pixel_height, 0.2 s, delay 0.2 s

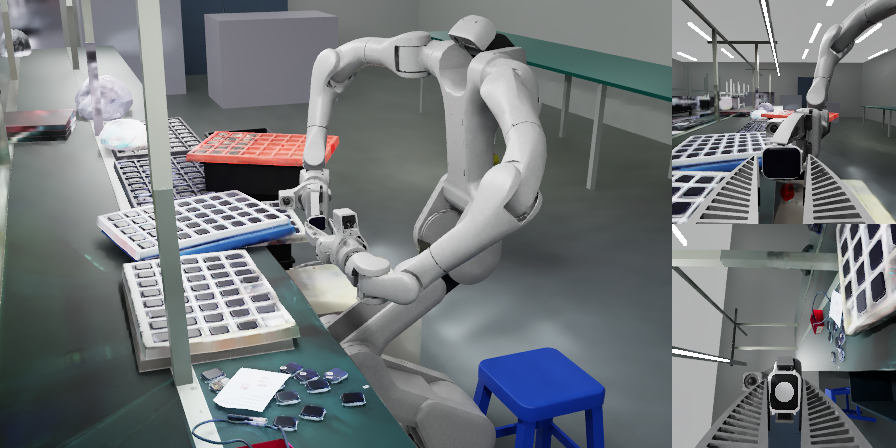R -50 655 1810, 4 0 -100, 0 100 0, 35. L -40 655 1781, -34 0 94, 94 -1 34, 50. Camera 861, 0 34 94, 100 0 0

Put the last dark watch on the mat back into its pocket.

R315222206500500500495 L319225207500500500499
